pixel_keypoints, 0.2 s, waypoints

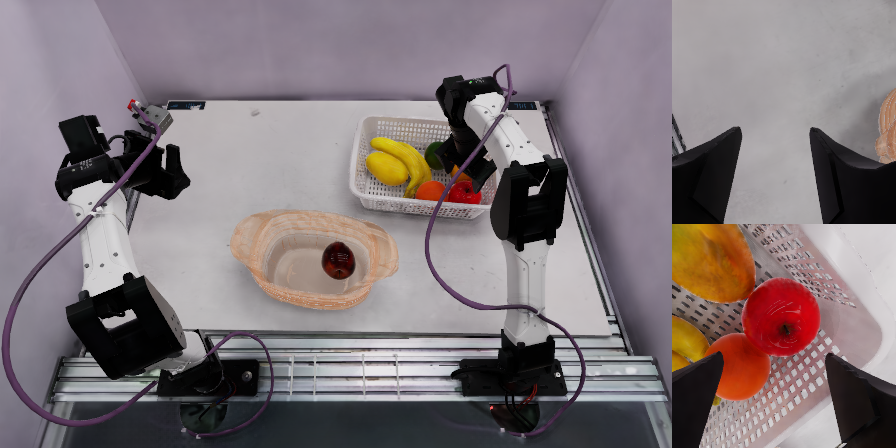R 297 -108 1023, 39 40 83, 58 59 -56, 83. L -325 -98 881, 35 -32 88, 91 34 -24, 59. Camera 933, -2 -52 -85

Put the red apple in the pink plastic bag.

R621406522612425521647464520 L292450500355437499321417501
